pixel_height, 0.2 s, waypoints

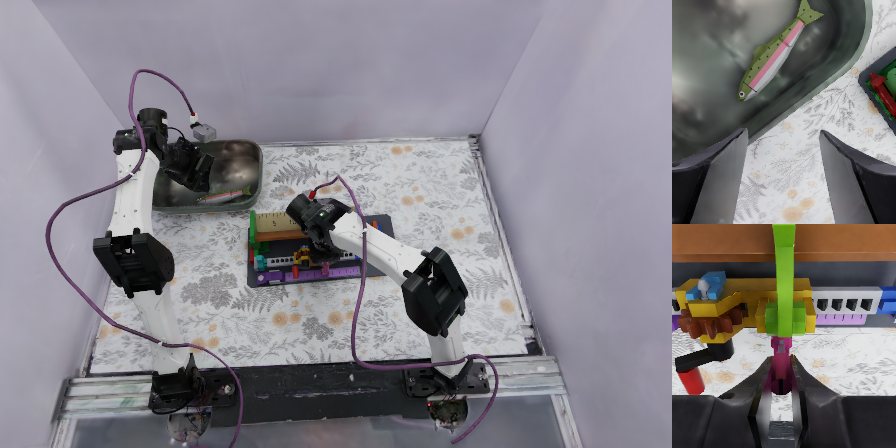R -23 868 371, -4 96 26, 100 1 9, 16. L -362 797 567, 30 87 40, 83 -2 -56, 59. Camera 966, 1 88 48, 100 -1 0

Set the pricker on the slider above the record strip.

R325260094501499499484 L199181169500500500501
